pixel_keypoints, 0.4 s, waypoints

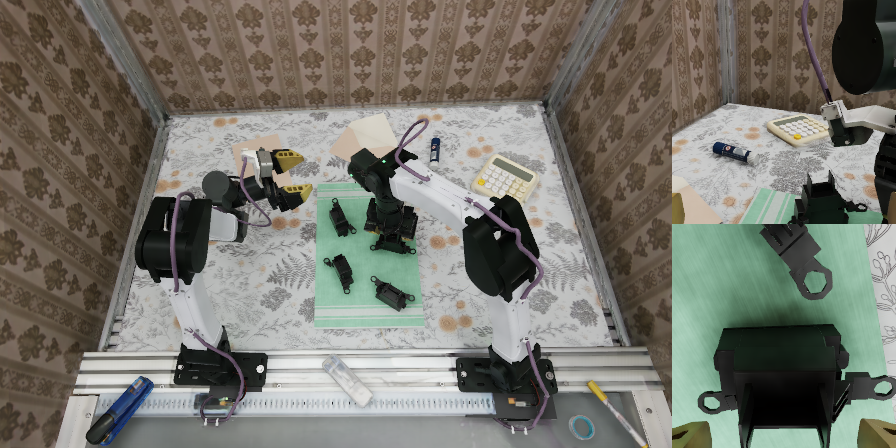R 129 20 963, 14 48 87, 95 19 -26, 55. L -74 -112 918, 95 -31 -2, 25 82 -51, 77. Camera 943, -5 -48 -88

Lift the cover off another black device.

R554475512538510511573520508 L416449500472452498462398502
